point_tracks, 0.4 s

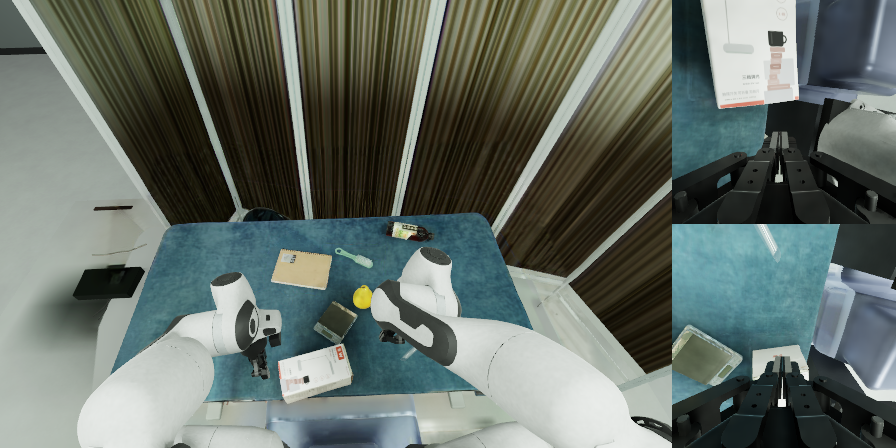R 136 311 907, -24 74 62, 15 66 -73, 1. L -197 410 897, 16 87 47, 17 44 -88, 1. Camera 1099, -1 -64 -77
0: (400.4, 310.8, 0.832)
1: (383.7, 332.2, 0.915)
2: (385.7, 339.2, 0.899)
10: (252.3, 342.1, 0.841)
11: (264.6, 375.8, 0.888)
12: (264.7, 369.3, 0.907)

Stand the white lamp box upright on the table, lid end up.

0: (384.0, 320.5, 0.870)
1: (366.5, 342.2, 0.945)
2: (368.6, 348.7, 0.930)
10: (254.4, 347.3, 0.865)
11: (266.7, 381.8, 0.905)
12: (266.6, 375.9, 0.924)
